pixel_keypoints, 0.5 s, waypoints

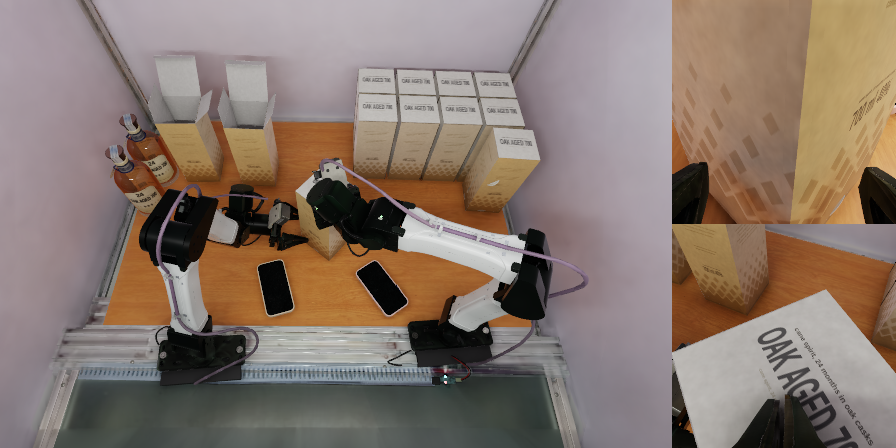R -22 -66 817, -31 -40 86, 93 -33 18, 3. L -87 11 994, 98 8 20, 3 87 -50, 69. Camera 945, 2 -49 -87

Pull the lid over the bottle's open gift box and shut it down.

R507485492486459495492456494 L425500501470530499470484504
